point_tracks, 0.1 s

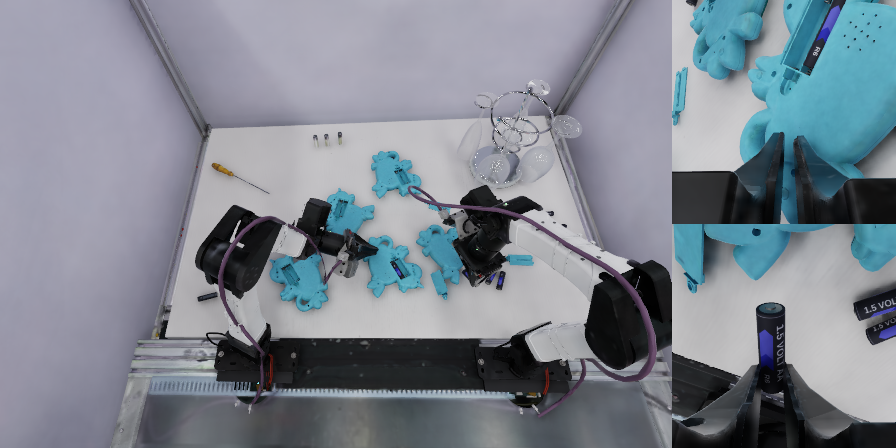R 328 129 884, -5 48 88, 90 -36 25, 13. L 97 70 973, 95 28 11, -30 91 28, 7. Camera 934, -6 -49 -87
0: (496.4, 258.1, 0.779)
1: (469.1, 281.2, 0.880)
2: (480.4, 275.7, 0.888)
10: (329.1, 238.1, 0.960)
11: (371.5, 255.4, 0.977)
12: (374.9, 246.3, 0.969)

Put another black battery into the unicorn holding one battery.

0: (453.5, 246.1, 0.790)
1: (435.3, 268.7, 0.894)
2: (442.5, 265.7, 0.898)
10: (327.3, 244.9, 0.972)
11: (368.1, 263.3, 0.992)
12: (371.8, 253.8, 0.988)
